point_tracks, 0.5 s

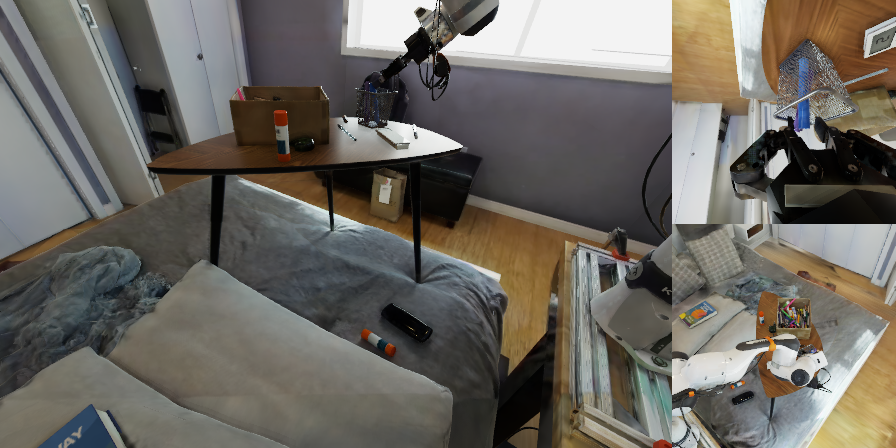R 126 -426 812, -74 45 50, -24 51 -82, 34. Camera 241, 3 -81 -58
0: (412.5, 52.6, 0.752)
1: (378.6, 82.5, 0.835)
2: (376.5, 84.0, 0.790)

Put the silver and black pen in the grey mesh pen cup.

0: (430.2, 24.6, 0.686)
1: (395.8, 67.6, 0.763)
2: (404.3, 73.4, 0.726)
